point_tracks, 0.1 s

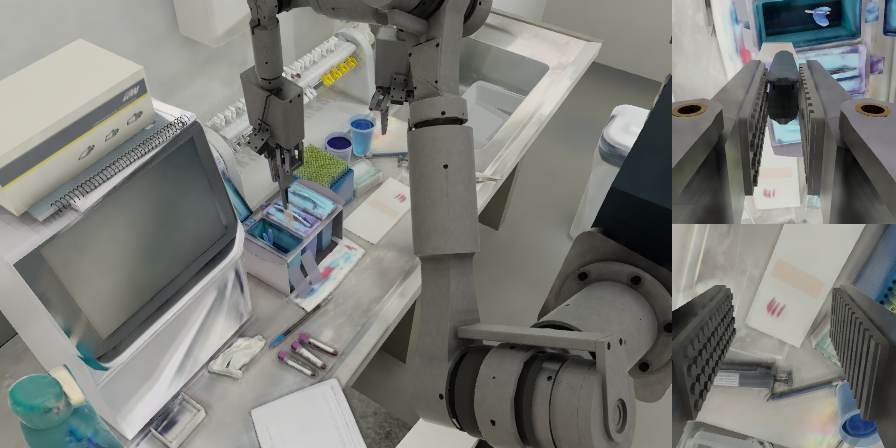R 119 -187 1118, 1 67 74, -97 -17 16, 41. L -93 -84 990, 1 63 78, -73 -53 43, 13. Camera 961, 0 -68 -73
0: (402.1, 74.6, 1.029)
1: (412.8, 130.2, 1.113)
2: (381.9, 125.8, 1.123)
10: (275.8, 122.3, 0.896)
11: (275.4, 171.0, 0.997)
12: (288.5, 180.2, 0.983)

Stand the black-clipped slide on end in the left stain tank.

0: (402.0, 74.6, 1.029)
1: (413.0, 130.2, 1.113)
2: (381.6, 125.8, 1.123)
10: (273.6, 120.8, 0.900)
11: (273.1, 170.5, 0.998)
12: (284.6, 178.6, 0.986)
